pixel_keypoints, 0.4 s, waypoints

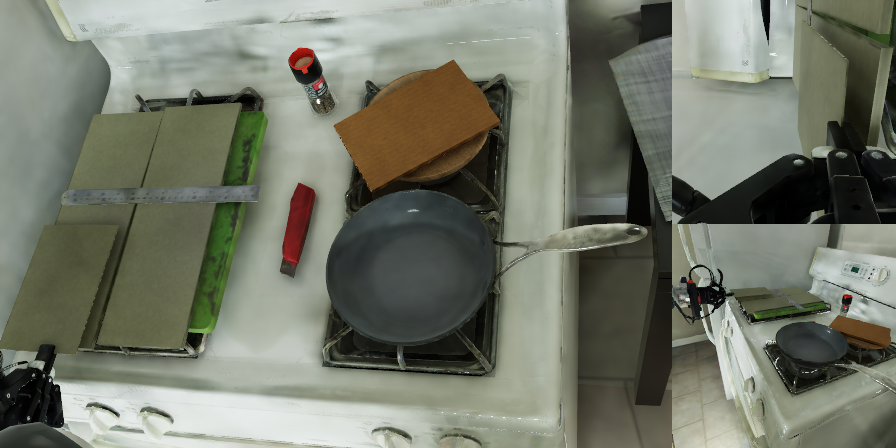R -381 171 1013, 14 -85 50, 28 52 81, 2. Camera 901, -28 -47 -84

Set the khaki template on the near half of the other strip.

R186835515214697516221704512
